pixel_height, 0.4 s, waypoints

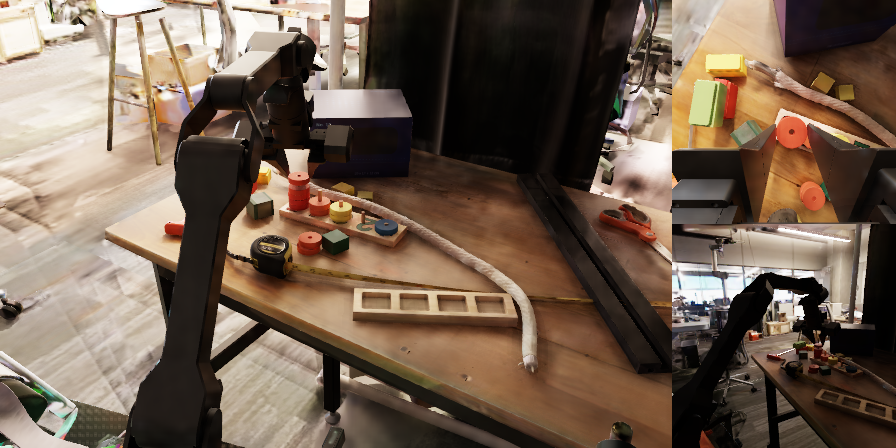R -63 440 946, 7 91 40, 99 -1 -15, 33. Camera 519, 0 50 87, 100 0 0

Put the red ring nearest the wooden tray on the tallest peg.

R298175073500495500494
